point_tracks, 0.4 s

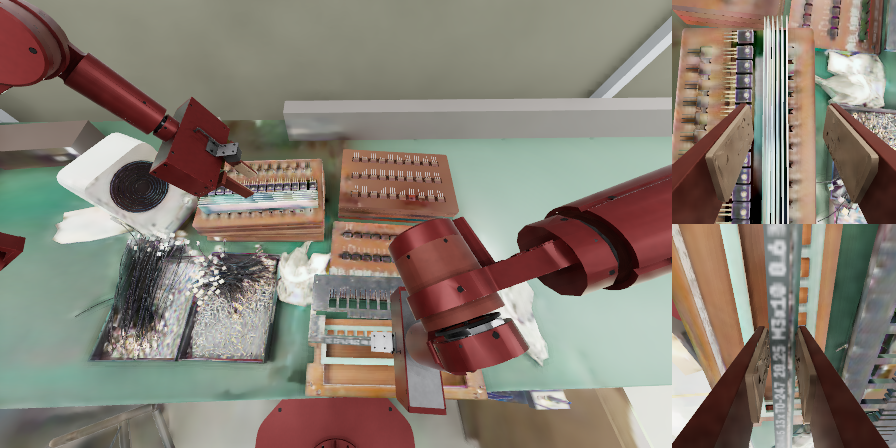R 112 216 415, 4 46 89, 5 -89 46, 14. L -178 -84 453, 49 39 78, 6 87 -48, 42. Base. Head 0 61. Camera 547, 0 -48 -87
0: (415.8, 343.4, 0.308)
1: (398.6, 354.0, 0.407)
2: (397.1, 332.9, 0.423)
10: (185.7, 141.2, 0.360)
11: (244.4, 194.6, 0.438)
12: (248.4, 170.0, 0.468)
base: (0.000, 0.000, 0.000)
head: (-0.001, 1.064)

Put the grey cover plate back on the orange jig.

0: (423.1, 403.4, 0.292)
1: (400.6, 396.5, 0.392)
2: (399.4, 382.4, 0.402)
10: (185.5, 141.1, 0.360)
11: (244.3, 194.6, 0.438)
12: (248.3, 169.8, 0.468)
